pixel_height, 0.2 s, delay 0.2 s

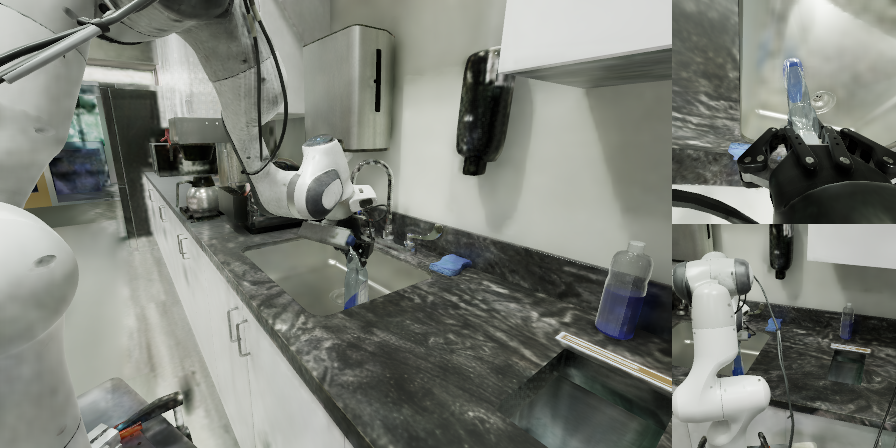R 54 323 786, 26 91 34, -79 -1 62, 41. Camera 372, 0 27 96, 100 0 0

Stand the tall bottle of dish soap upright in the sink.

R356264039500500500460
